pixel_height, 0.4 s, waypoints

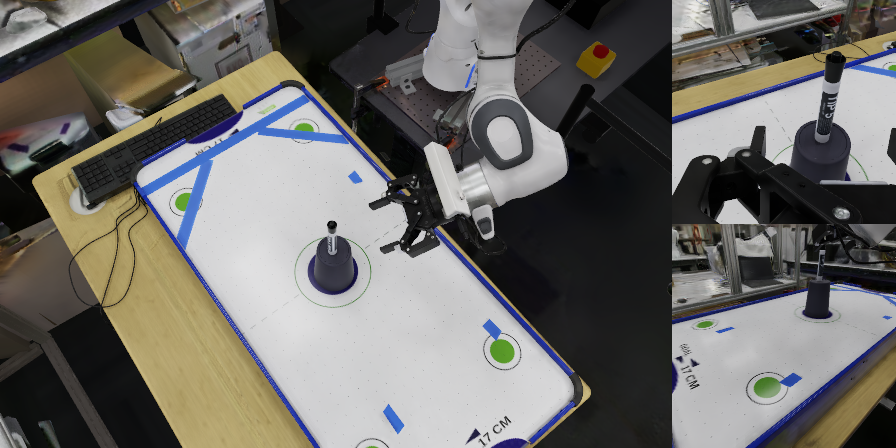R 73 904 455, -88 44 -18, -19 2 98, 88. Camera 1210, 0 89 46, 100 0 0

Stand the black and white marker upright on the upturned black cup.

R374219318502502502499
